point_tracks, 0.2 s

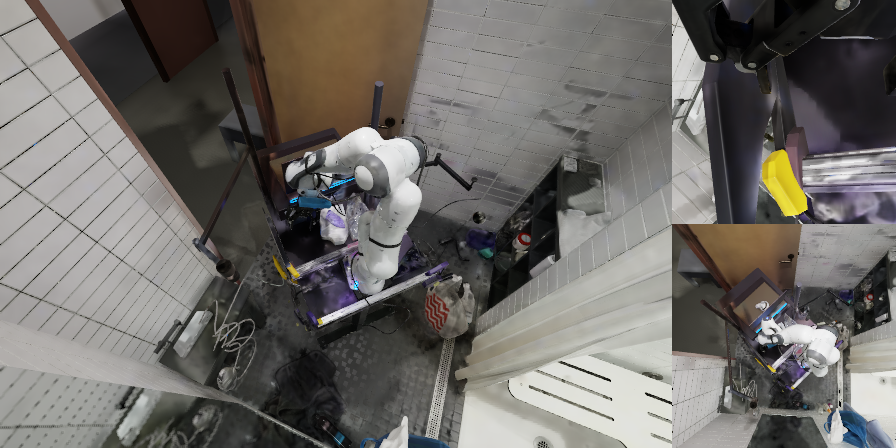R -156 22 1317, -21 90 38, 91 4 40, 86. Camera 1276, 0 -54 -84
0: (305.5, 203.8, 1.271)
1: (289.1, 228.5, 1.296)
2: (312.1, 229.3, 1.338)

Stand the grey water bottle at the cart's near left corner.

0: (311.5, 202.5, 1.263)
1: (289.1, 222.8, 1.278)
2: (310.8, 229.5, 1.324)
